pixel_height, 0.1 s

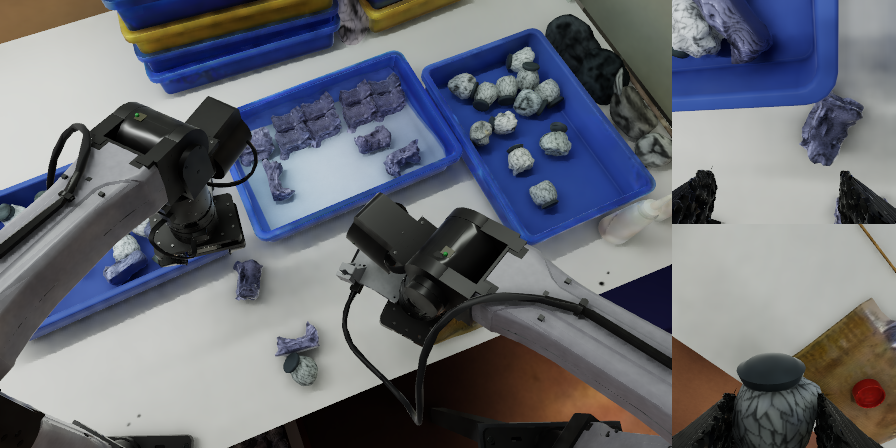R 103 592 93, 1 100 -1, 47 0 88, 41. L -182 581 173, -11 99 -10, 95 13 29, 61. Camera 702, 0 94 35, 100 0 0

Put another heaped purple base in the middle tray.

R417312122500498501493 L221255126508514492499
